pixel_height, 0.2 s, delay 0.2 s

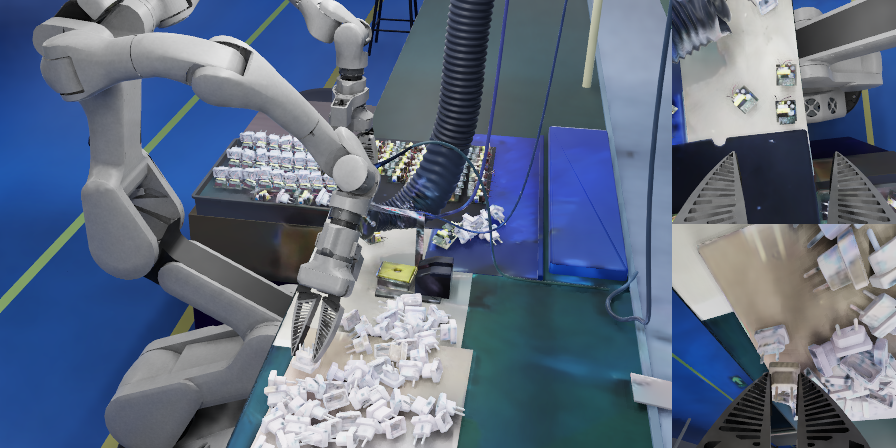R -54 1009 1366, -28 82 -50, 87 0 -49, 34. L 31 952 2001, -2 100 -9, -95 1 31, 119. Camera 1066, 0 48 88, 100 0 0

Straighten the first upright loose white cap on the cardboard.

R307351060499500500492 L349175114500500500501
